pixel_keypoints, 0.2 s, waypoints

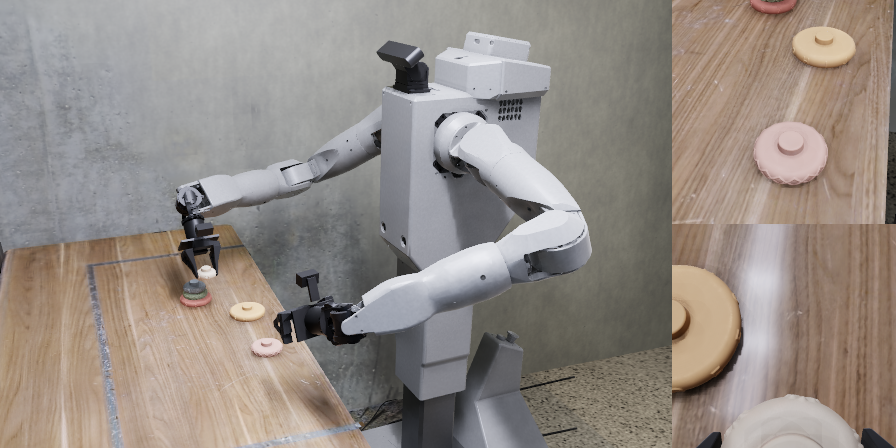R -344 128 1976, 30 91 -30, -90 16 -41, 51. L -89 204 1618, -54 5 84, 82 -20 54, 89. Base. Camera 903, 0 -94 -34

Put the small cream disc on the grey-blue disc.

R356505510371563506360567514 L488645500481629501437650499 B500500500
